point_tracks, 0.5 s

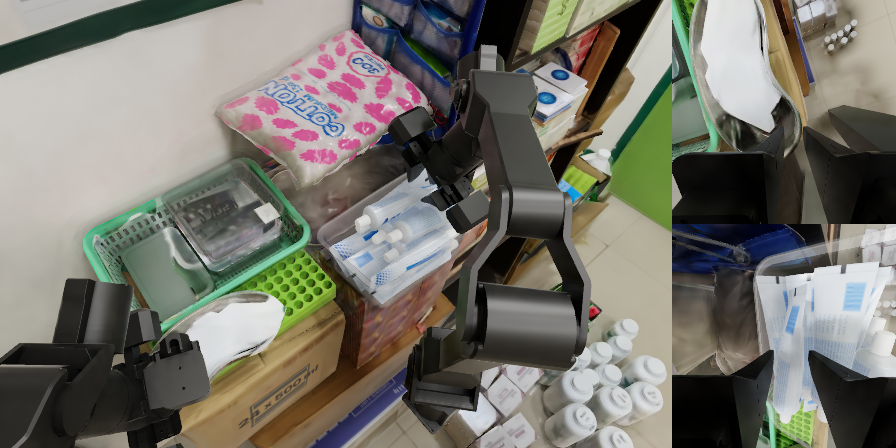R 130 -57 692, -23 30 93, 53 84 -14, 32. L -198 211 537, 13 34 93, 33 87 -36, 17. Camera 657, 0 -61 -79
0: (456.6, 153.6, 0.581)
1: (410.3, 174.1, 0.696)
2: (428.8, 201.6, 0.689)
10: (113.7, 401.7, 0.425)
11: (175.8, 413.9, 0.531)
12: (169.7, 382.9, 0.544)

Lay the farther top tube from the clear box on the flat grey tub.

0: (447.4, 161.1, 0.604)
1: (404.1, 180.0, 0.718)
2: (421.8, 206.6, 0.711)
10: (84.2, 408.3, 0.403)
11: (157.9, 416.5, 0.509)
12: (146.5, 385.8, 0.522)
